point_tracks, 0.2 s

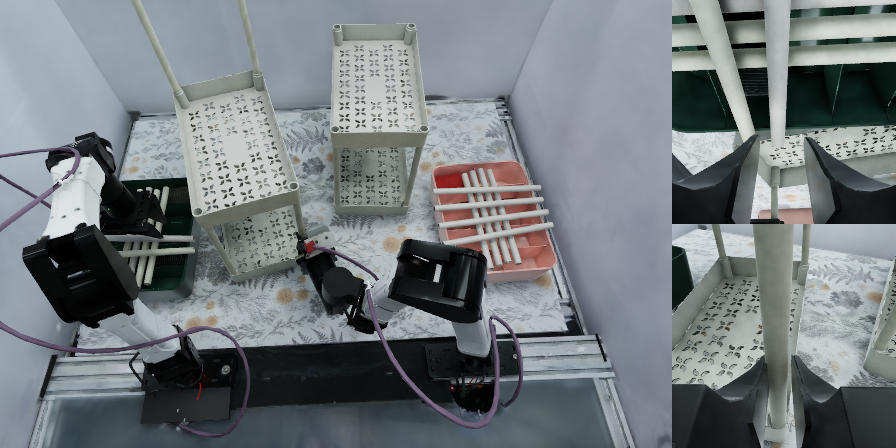R -73 23 911, -43 -81 40, 91 -38 19, 15. L -397 8 914, 2 49 87, 0 -87 49, 34. Camera 929, -2 -49 -87
0: (325.5, 281.3, 0.863)
1: (295.8, 237.3, 0.908)
2: (310.2, 231.3, 0.915)
10: (132.6, 198.4, 0.809)
11: (159.7, 217.0, 0.927)
12: (154.4, 238.5, 0.901)

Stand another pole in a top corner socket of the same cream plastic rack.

0: (325.6, 280.7, 0.865)
1: (299.3, 235.4, 0.911)
2: (307.6, 232.0, 0.915)
10: (134.5, 199.7, 0.813)
11: (160.9, 218.9, 0.930)
12: (156.1, 238.2, 0.906)
